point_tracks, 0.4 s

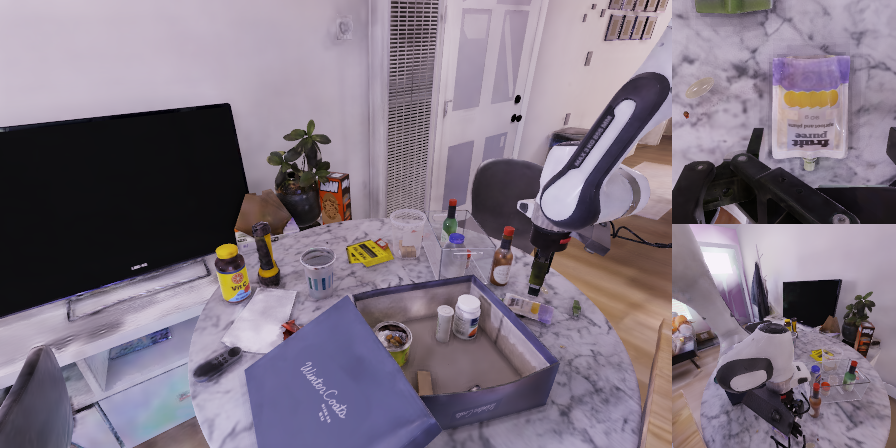R 488 149 788, 5 89 45, -61 38 -70, 88. Camera 600, -5 -89 -45
0: (548.1, 242.4, 0.734)
1: (539.8, 274.2, 0.825)
2: (532.0, 296.9, 0.750)

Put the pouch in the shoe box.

0: (545.6, 255.7, 0.747)
1: (537.8, 285.6, 0.838)
2: (530.0, 309.1, 0.763)
